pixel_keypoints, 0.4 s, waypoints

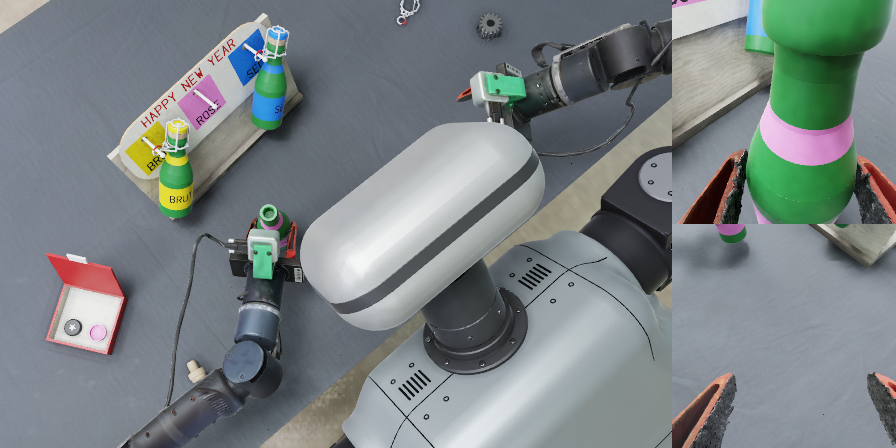R 200 -152 930, -71 22 67, -7 -97 25, 68. L -98 6 993, 9 -82 56, 100 9 -3, 52. Camera 1064, 0 -24 -97

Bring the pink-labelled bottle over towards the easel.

R711302500639390500632303500 L428609514449510513430507512
